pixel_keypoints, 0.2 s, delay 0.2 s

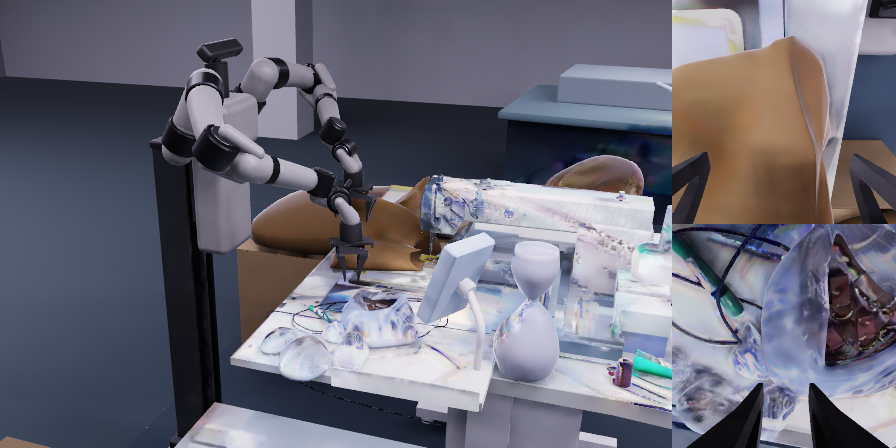R 37 127 1744, 1 98 19, 100 -2 6, 28. L 46 -25 2053, -3 94 35, -94 -14 30, 89. Camera 843, 0 -94 -34

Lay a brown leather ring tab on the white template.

R523511504516583501533582503
